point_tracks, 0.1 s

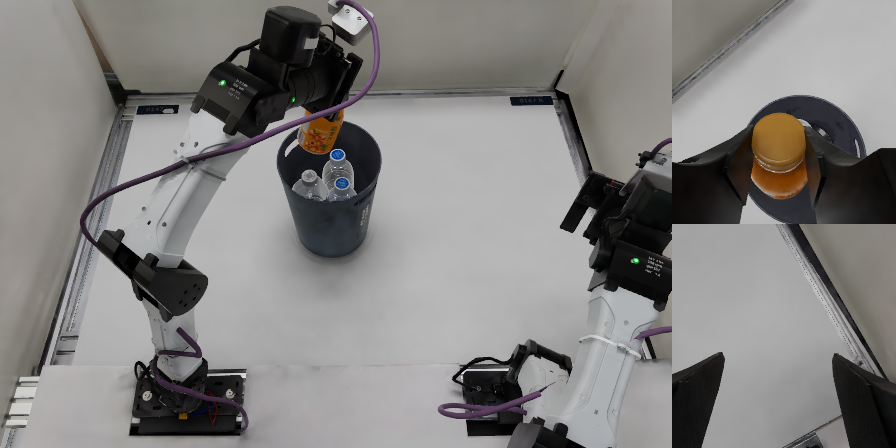R 443 -4 811, 39 -37 84, 89 39 -24, 85. L -2 -213 782, 48 -39 79, 79 59 -19, 39. Camera 960, -2 -51 -86
0: (611.5, 252.1, 0.710)
1: (573.8, 209.3, 0.824)
2: (639.1, 234.3, 0.798)
10: (293.3, 104.0, 0.687)
11: (349.6, 99.1, 0.776)
12: (320.1, 79.1, 0.788)

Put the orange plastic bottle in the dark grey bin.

0: (611.2, 252.2, 0.711)
1: (573.5, 209.2, 0.824)
2: (639.5, 234.6, 0.798)
10: (314.9, 113.7, 0.742)
11: (348.9, 115.7, 0.848)
12: (341.3, 107.2, 0.850)
